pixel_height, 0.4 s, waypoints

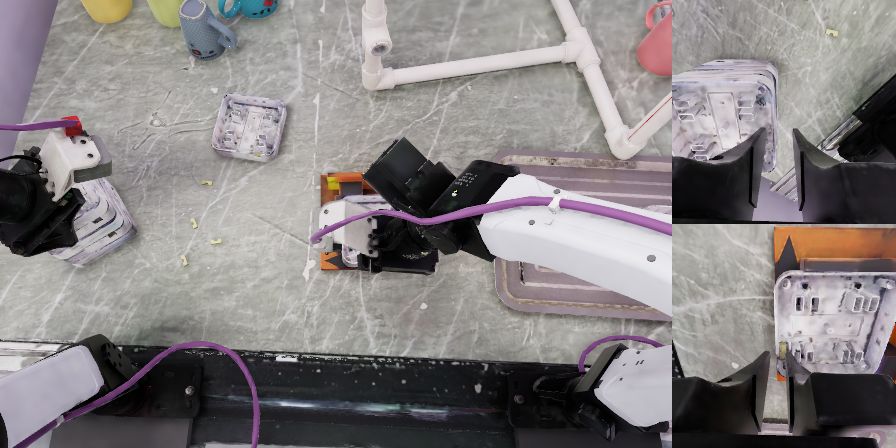R 70 664 183, -38 92 0, -2 -1 100, 19. L -360 579 205, 32 93 20, 56 -1 -83, 29. Camera 706, -2 94 34, 100 2 0

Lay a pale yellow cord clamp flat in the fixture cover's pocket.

R392259046499499498499 L066226125500500501501
